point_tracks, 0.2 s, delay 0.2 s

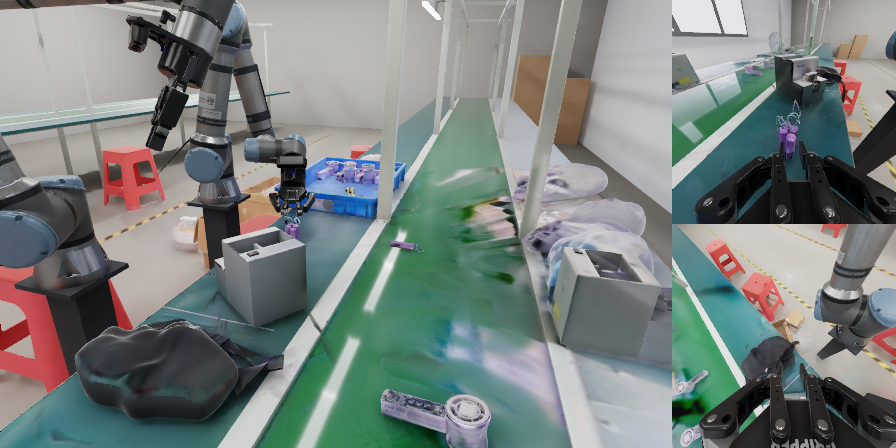R -305 -137 694, -35 94 -1, -51 -18 84, 31. L -125 -15 1151, 3 79 -61, -100 0 -4, 26. Camera 477, 1 -93 -36
0: (180.4, 76.2, 0.695)
1: (157.3, 142.7, 0.672)
2: (153.2, 142.4, 0.715)
10: (292.9, 187.1, 1.224)
11: (283.2, 218.6, 1.150)
12: (299.6, 218.6, 1.152)

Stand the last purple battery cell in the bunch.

0: (180.5, 76.3, 0.695)
1: (157.4, 142.8, 0.672)
2: (153.2, 142.4, 0.716)
10: (289.7, 168.1, 1.192)
11: (283.0, 205.2, 1.141)
12: (299.3, 206.0, 1.153)
